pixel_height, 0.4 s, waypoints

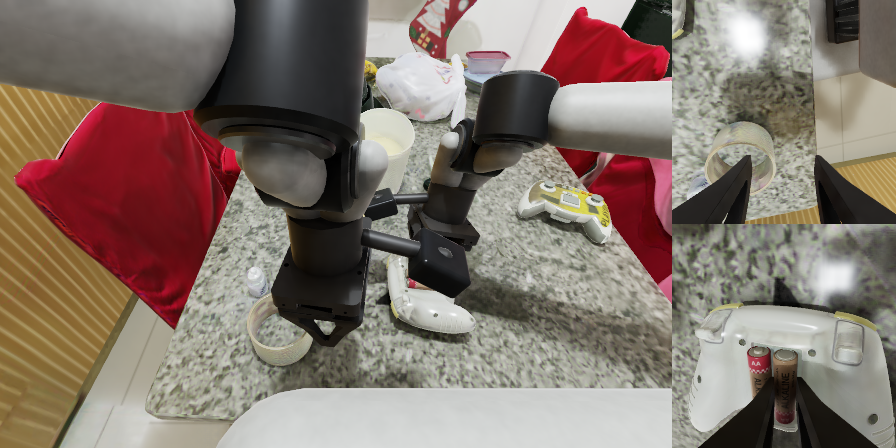R 128 387 287, -16 94 -30, -2 30 95, 13. L -3 298 160, 3 99 -14, -17 -13 -98, 39. Base. Camera 440, 0 72 70, 100 0 0

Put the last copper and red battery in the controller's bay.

R423269053500500500514 L331319142500500500501 B500500500
